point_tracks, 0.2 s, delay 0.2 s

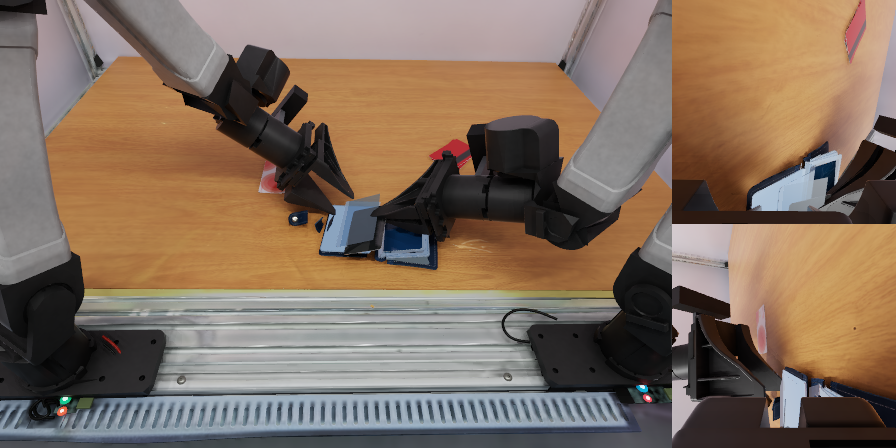R 61 -12 557, -78 -8 62, 40 70 59, 1. L 3 -34 586, 77 44 46, 63 -54 -55, 40. Camera 425, 2 -70 -71
0: (463.5, 221.9, 0.483)
1: (377.0, 210.0, 0.550)
2: (381.9, 220.6, 0.563)
10: (269.0, 159.0, 0.532)
11: (351.4, 188.8, 0.570)
12: (325.6, 212.1, 0.603)

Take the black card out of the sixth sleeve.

0: (482.8, 205.0, 0.479)
1: (388.1, 201.2, 0.533)
2: (392.1, 211.9, 0.546)
10: (268.6, 161.6, 0.533)
11: (351.3, 191.4, 0.569)
12: (325.5, 215.2, 0.602)
